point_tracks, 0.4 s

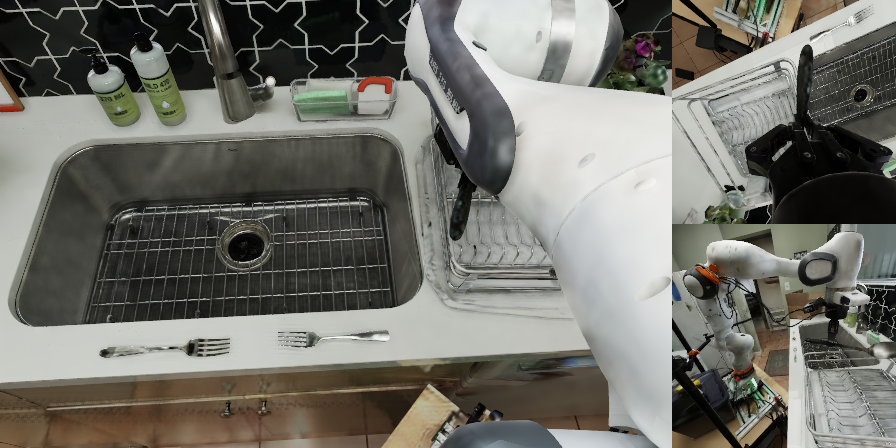R 198 -65 694, -2 62 78, -94 -28 19, 15. Camera 995, -1 -53 -85
0: (492.0, 115.5, 0.600)
1: (480.9, 183.4, 0.691)
2: (457.3, 177.2, 0.698)

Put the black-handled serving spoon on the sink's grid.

0: (399.2, 115.7, 0.596)
1: (395.6, 180.3, 0.691)
2: (383.0, 175.8, 0.696)
